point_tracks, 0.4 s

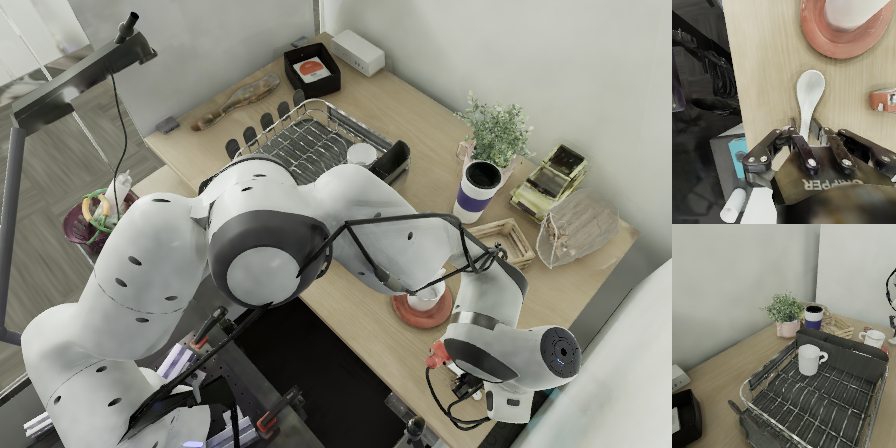R 263 317 909, -14 42 90, 78 -51 36, 34. Camera 1168, 0 -53 -85
0: (489.3, 370.4, 0.801)
1: (454.1, 385.5, 0.899)
2: (471.7, 368.8, 0.919)

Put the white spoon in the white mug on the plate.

0: (491.7, 372.4, 0.813)
1: (458.9, 385.7, 0.913)
2: (475.1, 370.1, 0.930)
